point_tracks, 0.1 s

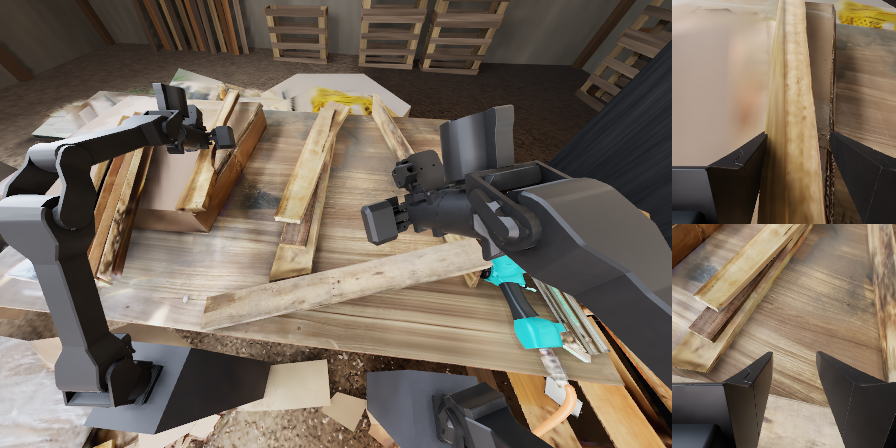R 116 -29 401, -25 -11 96, 93 -29 21, 35. L -405 -267 681, -9 -27 96, 99 -10 6, 45. Camera 536, 0 -59 -81
0: (442.1, 211.8, 0.285)
1: (383.3, 212.8, 0.395)
2: (408.2, 204.9, 0.407)
10: (191.2, 137.9, 0.566)
11: (222.6, 141.8, 0.683)
12: (202.3, 143.4, 0.679)

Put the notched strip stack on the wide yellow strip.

0: (442.1, 211.8, 0.285)
1: (383.2, 212.8, 0.395)
2: (408.3, 204.8, 0.407)
10: (189.5, 135.6, 0.559)
11: (214.4, 140.1, 0.675)
12: (208.1, 140.6, 0.674)
